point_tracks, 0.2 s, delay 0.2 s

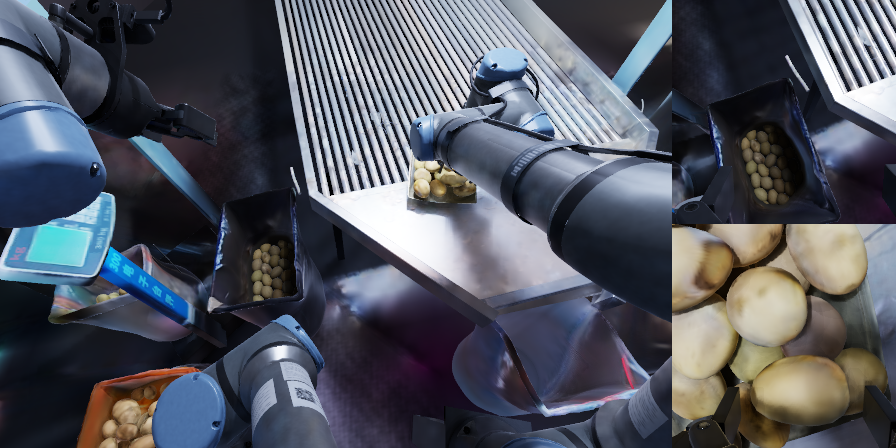R 313 -128 811, 7 49 87, 90 35 -27, 75. L -229 -132 480, 16 3 99, 98 10 -16, 87. Camera 755, -7 -49 -87
0: (470.1, 142.0, 0.706)
1: (438.1, 169.4, 0.824)
2: (474.3, 180.6, 0.798)
10: (123.0, 106.6, 0.361)
11: (220.0, 140.3, 0.471)
12: (157.1, 136.2, 0.488)

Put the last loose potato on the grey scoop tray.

0: (474.3, 132.2, 0.680)
1: (440.7, 161.8, 0.798)
2: (477.9, 173.1, 0.773)
10: (123.0, 106.6, 0.361)
11: (220.0, 140.3, 0.471)
12: (157.0, 136.2, 0.488)
